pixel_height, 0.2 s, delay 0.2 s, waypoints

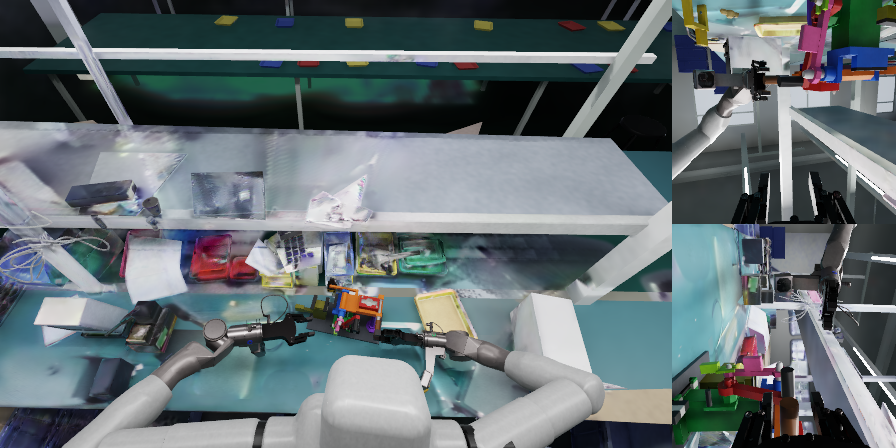R 142 1008 364, -99 0 12, 0 -100 -1, 36. L -73 920 357, 96 20 20, -21 0 98, 37. Camera 1192, 1 77 63, 100 -1 0

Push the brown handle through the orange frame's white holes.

R377341182500499499464 L309327271500500500501
